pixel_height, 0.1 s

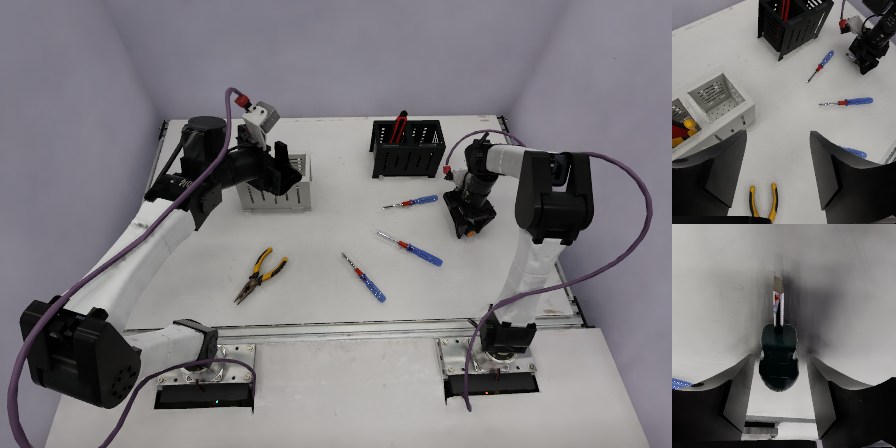R 372 845 511, 0 100 -1, 96 1 27, 51. L -95 576 493, 65 37 66, 75 -17 -64, 62. Camera 858, 1 85 53, 100 -2 0

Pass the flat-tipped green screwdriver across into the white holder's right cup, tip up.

R466231011500499500457 L301179283490528500499
